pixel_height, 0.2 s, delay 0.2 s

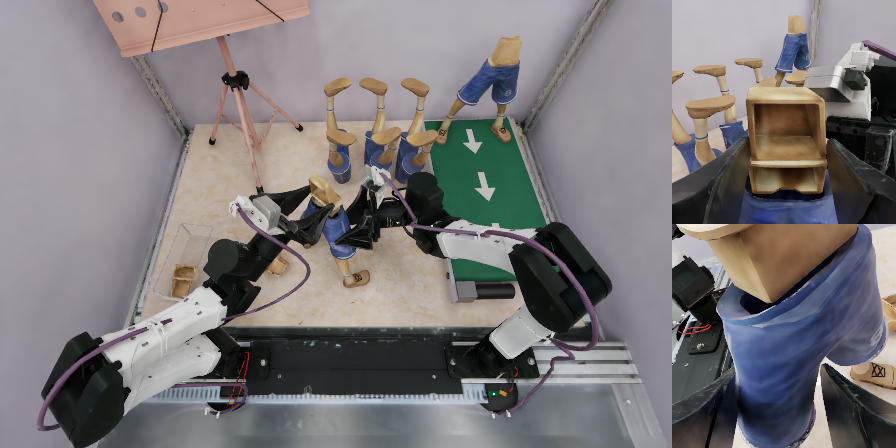R -17 663 363, -100 2 -6, -5 29 96, 59. L -57 549 373, 65 -38 66, 71 -1 -71, 55. Camera 860, -3 87 50, 100 4 0

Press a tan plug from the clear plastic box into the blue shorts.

R340230196500501499459 L318203297503500498460
